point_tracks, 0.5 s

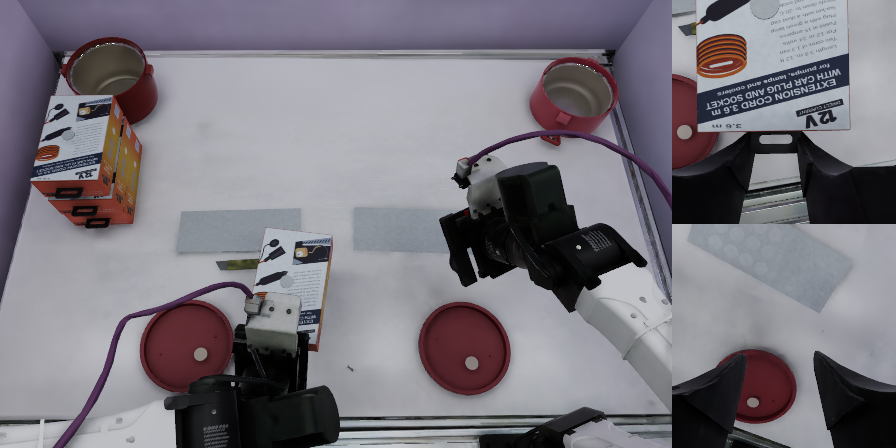R 202 42 782, -28 -11 96, 89 -40 21, 62. L -77 181 733, 11 -44 89, 99 12 -6, 39. Camera 854, 2 -42 -91
0: (521.0, 267.1, 0.667)
1: (448.3, 263.7, 0.773)
2: (494.5, 241.0, 0.791)
10: (260.0, 419.9, 0.626)
11: (301.3, 356.3, 0.731)
12: (259.9, 350.7, 0.735)

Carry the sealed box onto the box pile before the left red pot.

0: (521.0, 267.1, 0.667)
1: (448.4, 263.7, 0.773)
2: (494.4, 240.9, 0.791)
10: (166.7, 341.2, 0.556)
11: (220.6, 281.8, 0.663)
12: (179.9, 276.9, 0.663)
